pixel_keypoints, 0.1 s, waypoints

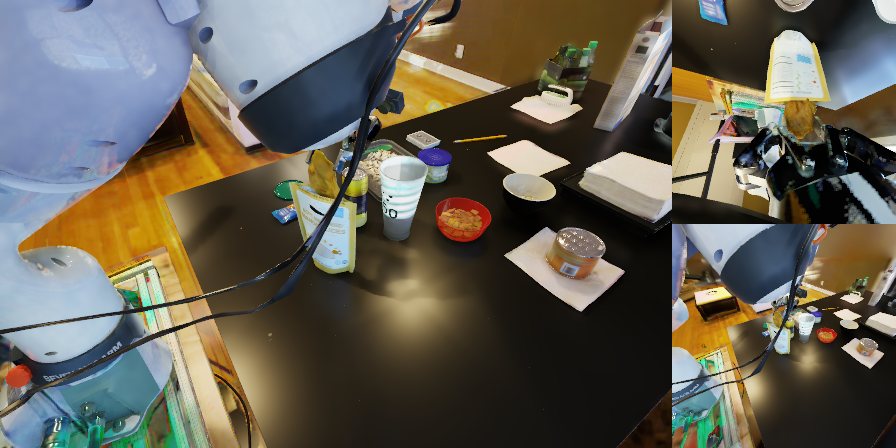R -19 -105 613, -37 93 1, 84 33 -43, 51. Camera 559, -2 -76 -65

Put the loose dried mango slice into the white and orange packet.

R512332530480424517495431544
